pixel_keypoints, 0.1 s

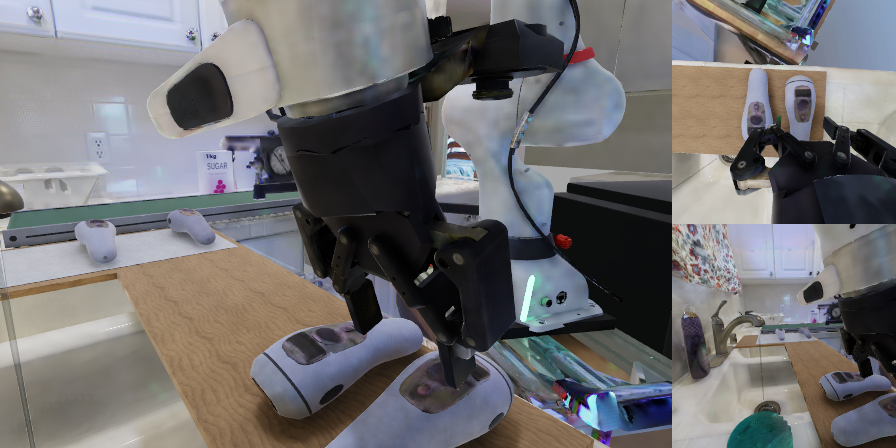R 49 81 265, 27 87 42, 62 18 -77, 76. Camera 237, 0 -97 -22

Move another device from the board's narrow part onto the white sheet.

R531444496523646503640744489
